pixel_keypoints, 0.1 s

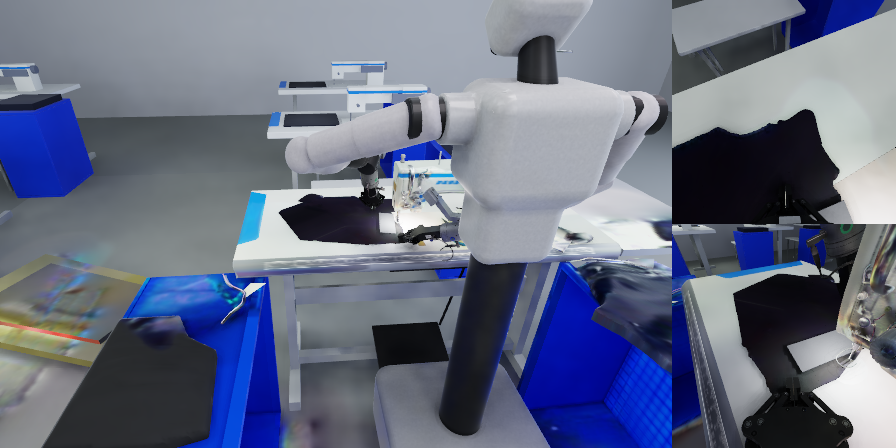R 208 40 1238, -81 13 58, 48 -42 77, 0. L 136 -60 1412, 15 57 81, 94 17 -30, 0. Camera 645, 0 -87 -48

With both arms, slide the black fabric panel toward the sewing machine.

R601513501564522501567517501 L534444499540476499534475499
